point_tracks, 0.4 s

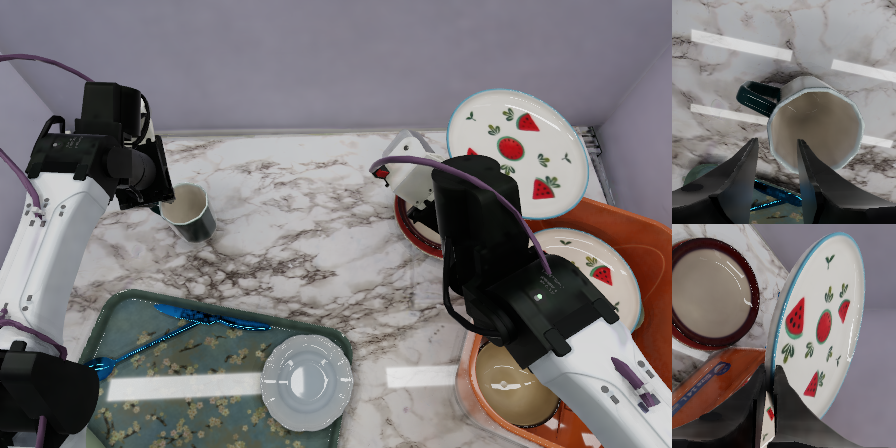R 176 -42 564, 9 -57 82, 56 -66 -51, 7. L -298 -49 731, -12 -4 99, 97 -23 11, 31. Camera 772, 0 -45 -89
0: (491.3, 248.0, 0.466)
1: (465.1, 198.4, 0.571)
2: (479.8, 184.1, 0.558)
10: (133.7, 193.1, 0.612)
11: (173.4, 191.6, 0.734)
12: (142.6, 198.4, 0.728)

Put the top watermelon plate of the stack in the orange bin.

0: (521.8, 281.5, 0.461)
1: (479.2, 226.0, 0.566)
2: (489.6, 214.5, 0.557)
10: (133.8, 193.2, 0.612)
11: (173.2, 191.7, 0.734)
12: (143.0, 198.4, 0.729)
